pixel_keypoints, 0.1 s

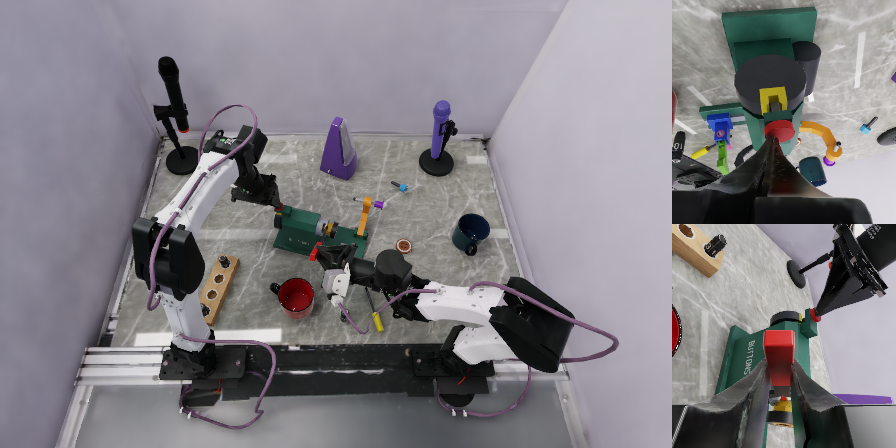R -38 70 871, -95 -25 20, 15 -91 -39, 19. L -159 -48 948, 9 39 92, 25 -90 36, 0. Camera 978, 3 -51 -86

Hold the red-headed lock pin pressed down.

R548569452496551457498539465 L427439509440469507437479507
